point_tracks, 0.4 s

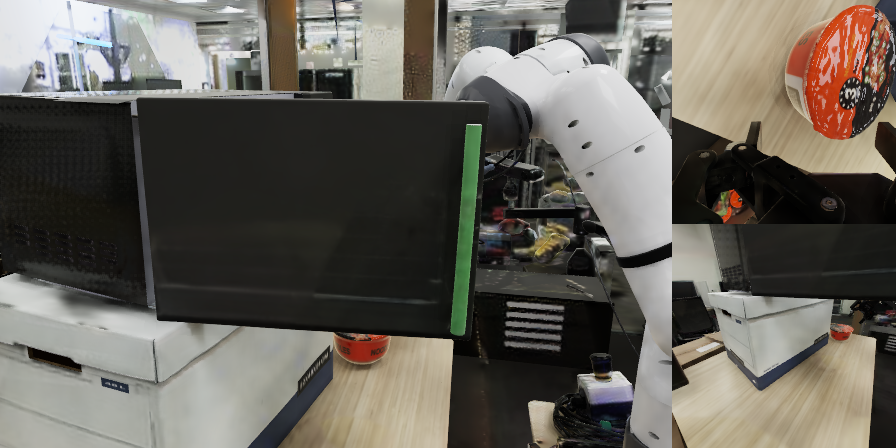R 127 162 1205, -49 87 1, -78 -43 -45, 88. Camera 589, 0 -96 -26
0: (419.5, 249.7, 1.204)
1: (410.2, 305.3, 1.229)
2: (375.0, 287.3, 1.181)

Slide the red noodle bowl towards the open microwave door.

0: (416.7, 250.3, 1.213)
1: (406.1, 305.3, 1.239)
2: (372.3, 286.9, 1.187)
